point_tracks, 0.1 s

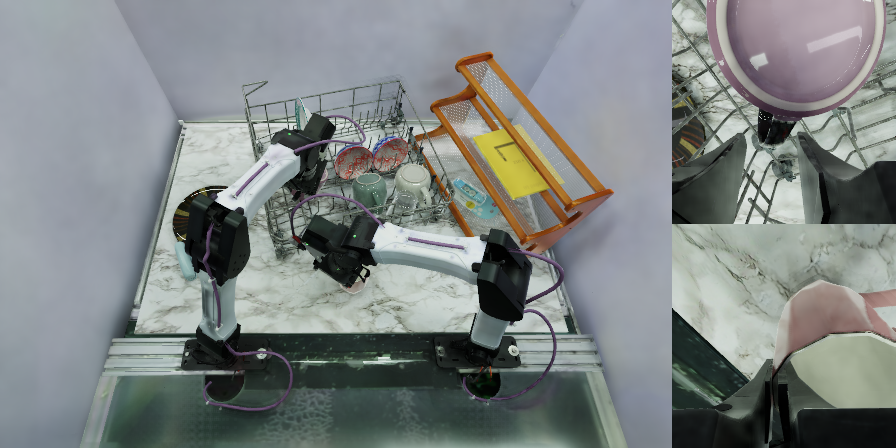R 18 136 893, -23 35 91, 51 -75 42, 6. L -97 -90 971, -9 8 99, 94 34 6, 38. Camera 948, 1 -49 -87
0: (357.5, 268.4, 0.784)
1: (340.9, 284.8, 0.887)
2: (346.4, 275.9, 0.898)
10: (298.8, 181.0, 0.852)
11: (309.7, 193.7, 0.973)
12: (288.8, 186.1, 0.970)

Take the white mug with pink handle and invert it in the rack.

0: (367.7, 273.6, 0.714)
1: (343.4, 283.2, 0.820)
2: (346.8, 275.2, 0.827)
10: (300.1, 172.9, 0.772)
11: (324.6, 189.3, 0.888)
12: (289.9, 182.2, 0.894)
